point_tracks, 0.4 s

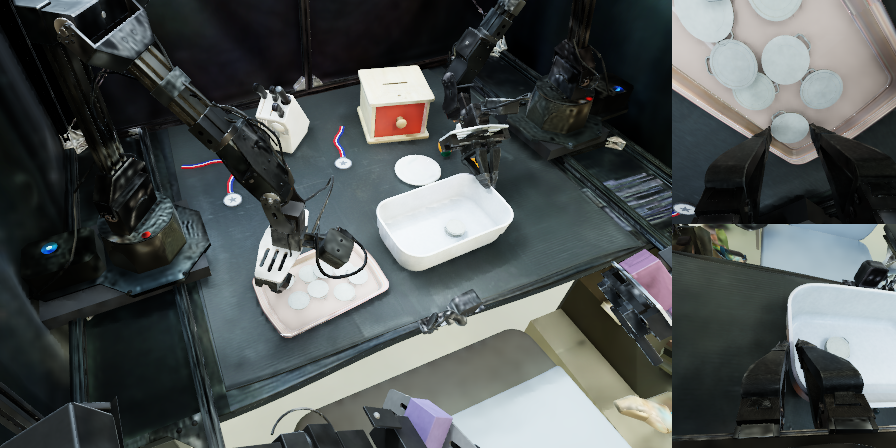R 297 -79 902, 28 94 -18, -88 18 -44, 5. L -95 94 815, -2 67 74, -24 71 -66, 36. Camera 680, 0 -68 -73
0: (469.0, 127.4, 0.923)
1: (494.0, 182.6, 0.907)
2: (484.5, 184.4, 0.896)
10: (277.0, 232.6, 0.726)
11: (276.7, 290.7, 0.796)
12: (286.8, 265.3, 0.833)

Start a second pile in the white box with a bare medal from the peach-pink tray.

0: (469.0, 127.4, 0.923)
1: (493.2, 182.8, 0.906)
2: (485.2, 184.2, 0.897)
10: (321.4, 187.6, 0.690)
11: (319.4, 250.6, 0.763)
12: (326.4, 230.6, 0.793)
